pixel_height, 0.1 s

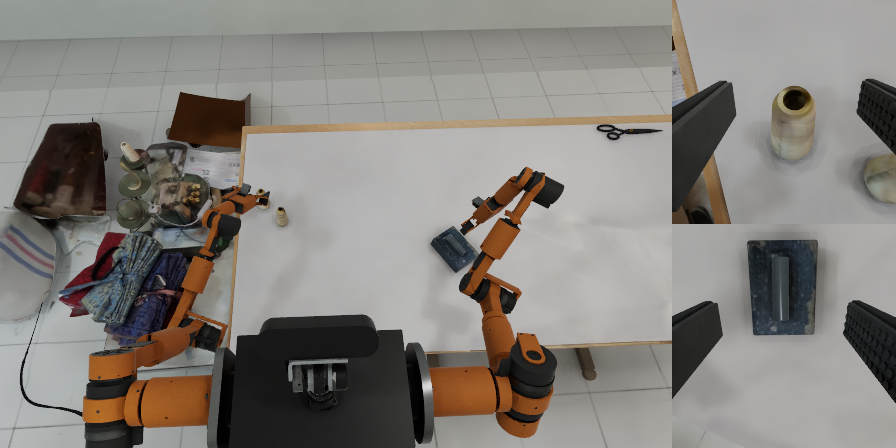R 436 1142 614, -7 99 12, 83 0 56, 71. L -271 1241 809, 27 64 72, 94 0 -35, 71. Camera 1359, 0 88 48, 100 -1 0

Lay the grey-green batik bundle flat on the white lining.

R472226217500500500502 L252191126495495492501
